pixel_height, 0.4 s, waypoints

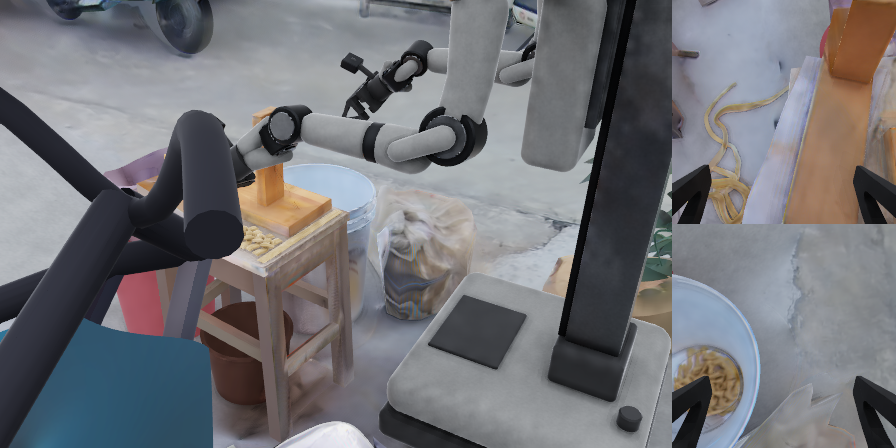R 46 619 1636, -57 67 48, 46 -22 86, 89. L -253 596 1152, -73 63 26, 50 24 84, 89. Base. Camera 691, 0 50 86, 100 0 0

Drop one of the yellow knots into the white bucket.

R354110067 L201191090500500500499 B500500500
